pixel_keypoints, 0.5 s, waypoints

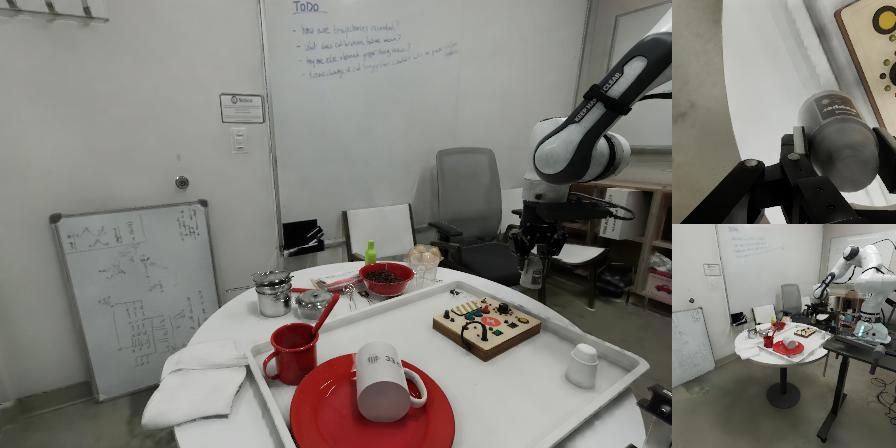R 473 106 781, 1 97 24, -100 1 -3, 40. Camera 445, -3 -97 -26

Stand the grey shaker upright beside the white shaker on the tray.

R733519355730601362720601364
